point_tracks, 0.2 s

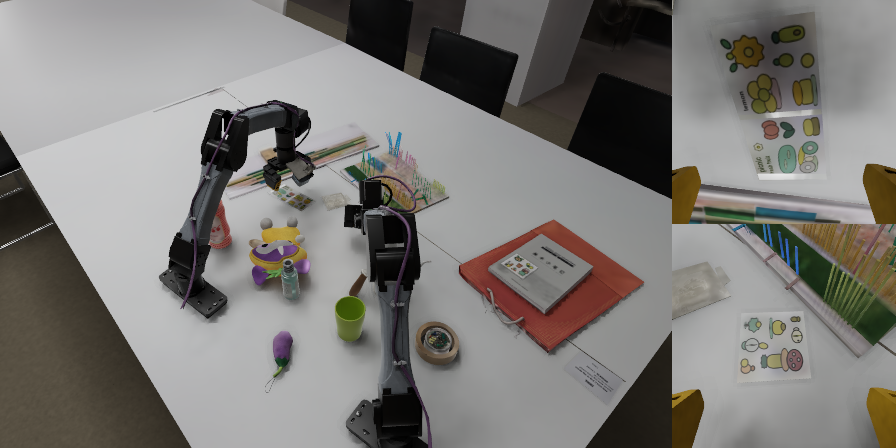R 100 -20 1324, 7 -6 100, 100 6 -6, 92. L -148 -135 1445, 0 73 68, -73 46 -51, 91. Camera 956, 0 -73 -69
0: (371.1, 219.0, 1.205)
1: (351.4, 215.9, 1.328)
2: (390.2, 218.1, 1.321)
10: (286.2, 148.9, 1.364)
11: (274.8, 188.6, 1.417)
12: (302.3, 174.0, 1.473)

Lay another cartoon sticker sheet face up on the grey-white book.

0: (369.1, 217.8, 1.210)
1: (349.2, 213.8, 1.332)
2: (388.1, 215.9, 1.326)
10: (286.2, 148.9, 1.364)
11: (274.9, 188.6, 1.417)
12: (302.3, 174.0, 1.473)
